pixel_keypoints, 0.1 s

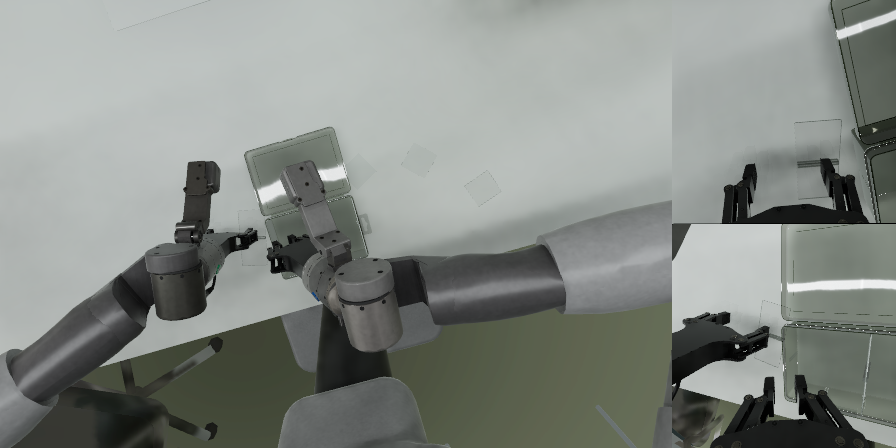R -79 31 657, -44 -20 87, 87 -33 37, 19. L -186 18 746, 1 -20 98, 100 -3 -2, 63. Camera 762, -1 20 -98

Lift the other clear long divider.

R480563500436538499462523501 L375541512419513510371515510
